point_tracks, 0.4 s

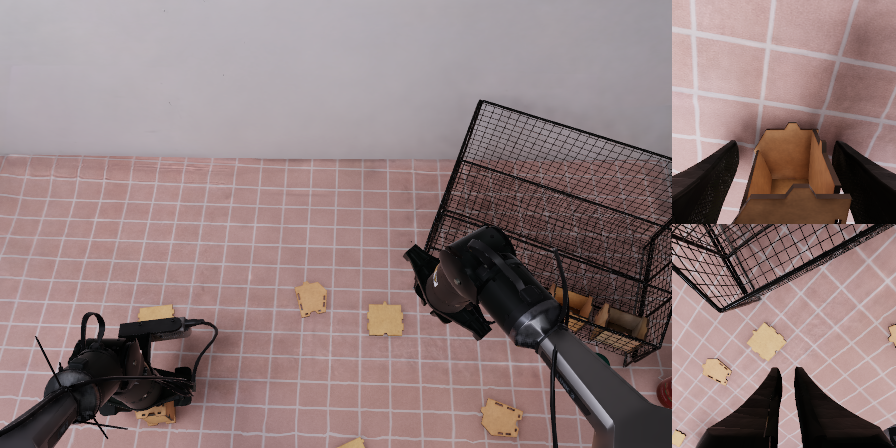R 137 110 832, -8 35 94, 64 73 -22, 12. L -271 264 903, -1 47 88, 99 -10 6, 75. Camera 939, 1 -47 -88
0: (458.0, 280.7, 0.720)
1: (427.2, 294.3, 0.835)
2: (442.6, 311.6, 0.828)
10: (132.8, 379.6, 0.798)
11: (188.0, 395.0, 0.906)
12: (124.1, 402.7, 0.900)

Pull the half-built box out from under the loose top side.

0: (457.8, 280.8, 0.720)
1: (427.2, 294.4, 0.835)
2: (442.5, 311.5, 0.828)
10: (131.5, 380.9, 0.794)
11: (175.6, 397.9, 0.902)
12: (134.4, 402.9, 0.898)
